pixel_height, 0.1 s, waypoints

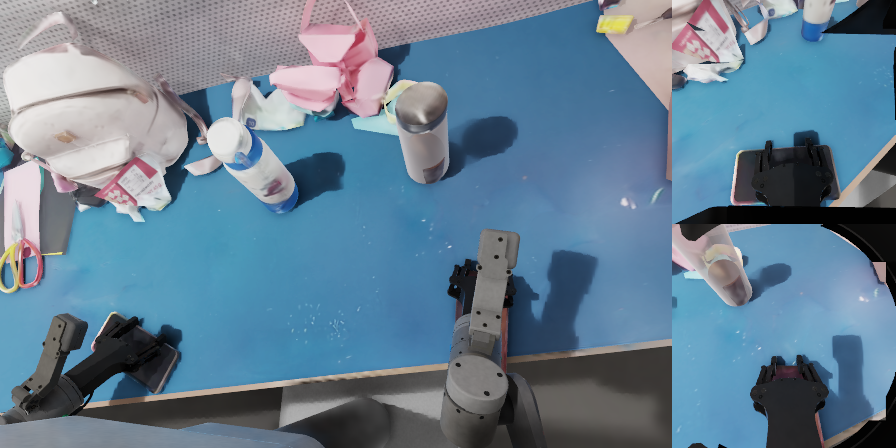R 60 683 139, 16 71 69, 98 0 -22, 38. L -513 682 56, 32 70 64, 89 0 -45, 62. Camera 700, -23 92 31, 97 24 0

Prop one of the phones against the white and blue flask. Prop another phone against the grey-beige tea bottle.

R483273016500500500499 L145336016500505501501
